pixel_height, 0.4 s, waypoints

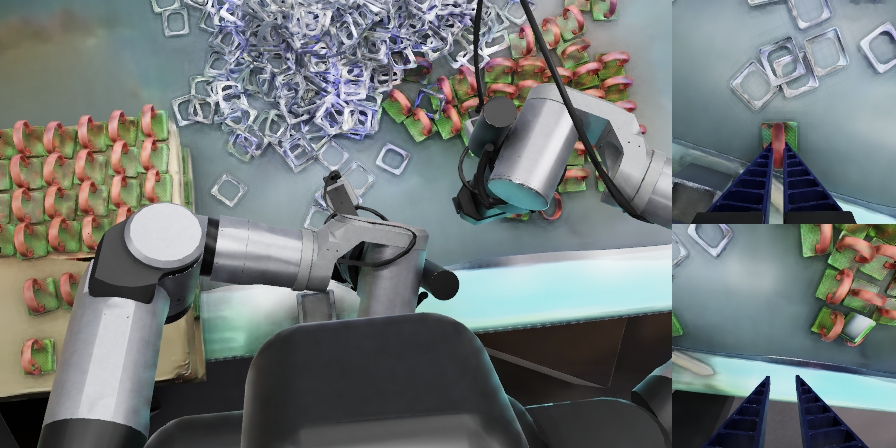R 223 978 197, 0 100 0, 96 0 28, 27. L 28 1064 166, -15 94 31, 91 0 43, 11. Camera 1104, 0 98 18, 100 0 0

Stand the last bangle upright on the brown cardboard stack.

R491213125500499500501 L348239065499499500489
